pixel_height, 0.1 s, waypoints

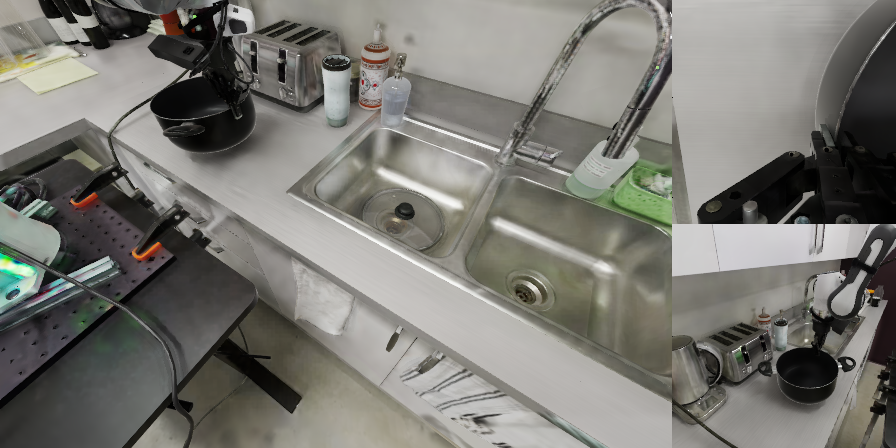R -243 353 617, 0 100 0, -82 0 57, 4. Camera 661, -1 79 62, 100 1 0

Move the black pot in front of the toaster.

R234109295500500500496
